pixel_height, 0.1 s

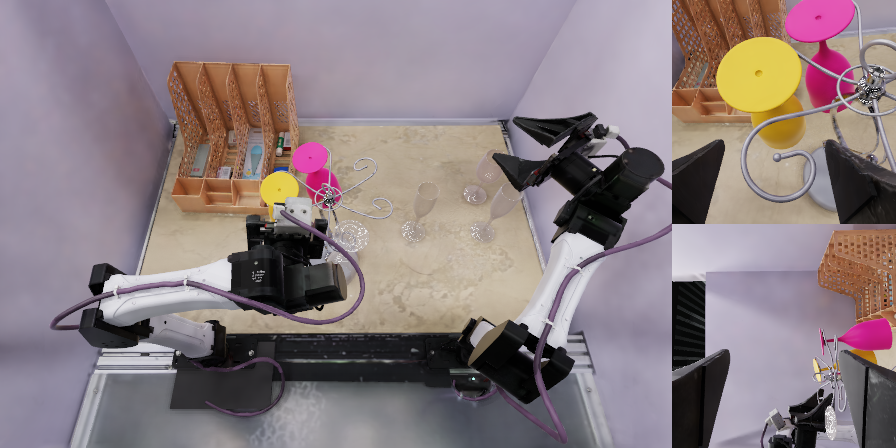R 319 514 460, -55 0 84, -2 100 -1, 88. L -98 620 348, -6 16 99, 99 15 4, 80. Camera 951, 0 87 49, 100 0 0

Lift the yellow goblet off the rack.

R512140437500500500501 L289223333500500493501
